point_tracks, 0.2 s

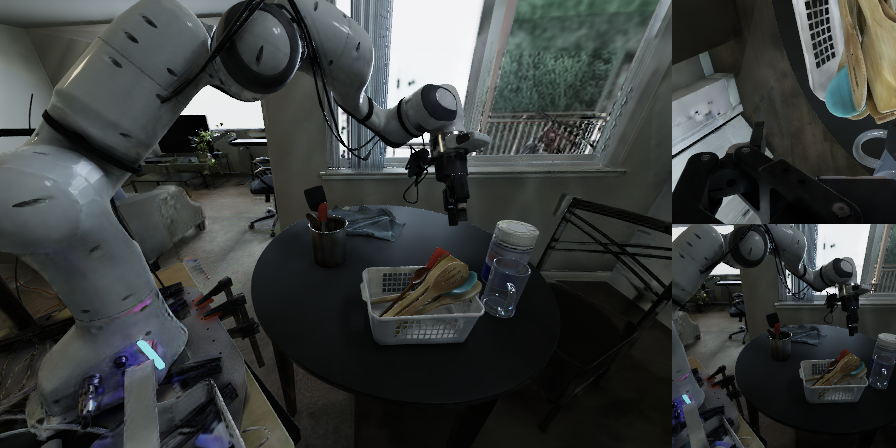R 294 0 592, 4 99 -14, 25 13 96, 87. Camera 577, -3 -89 -46
0: (452.3, 176.2, 0.609)
1: (463.2, 220.9, 0.540)
2: (453.2, 226.6, 0.643)

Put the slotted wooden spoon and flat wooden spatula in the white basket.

done
